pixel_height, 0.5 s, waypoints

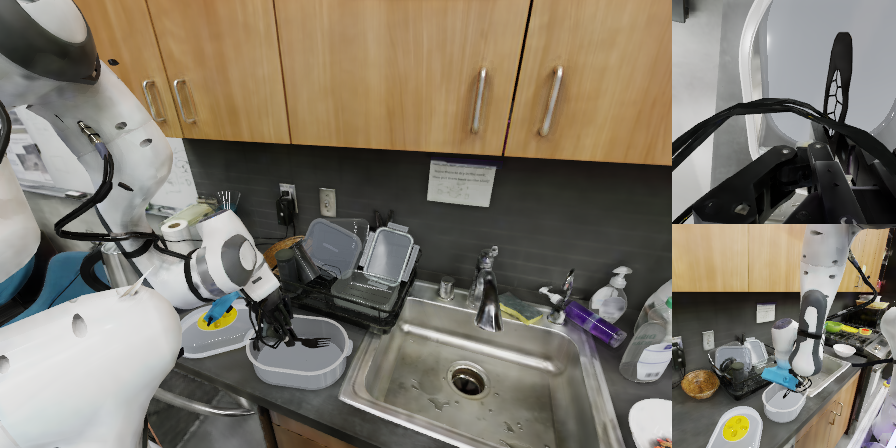R -142 595 549, 33 94 -6, 19 0 98, 14. Camera 697, -3 47 88, 100 6 0

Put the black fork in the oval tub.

R293354052500501500486
